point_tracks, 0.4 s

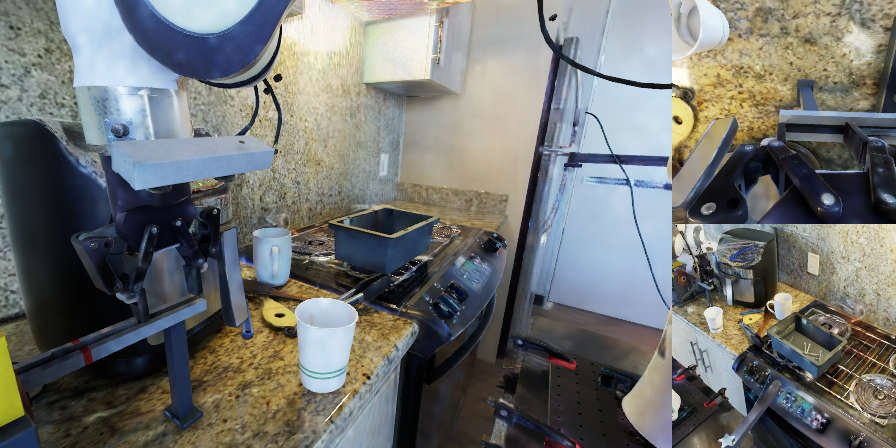R -187 85 368, -1 95 31, -56 25 -79, 55. Camera 319, 3 -97 -25
0: (152.7, 195.2, 0.331)
1: (199.9, 285.7, 0.398)
2: (135.4, 314.8, 0.338)

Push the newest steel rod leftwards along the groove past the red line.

0: (127.1, 204.0, 0.310)
1: (183.1, 297.6, 0.377)
2: (112.0, 331.4, 0.318)
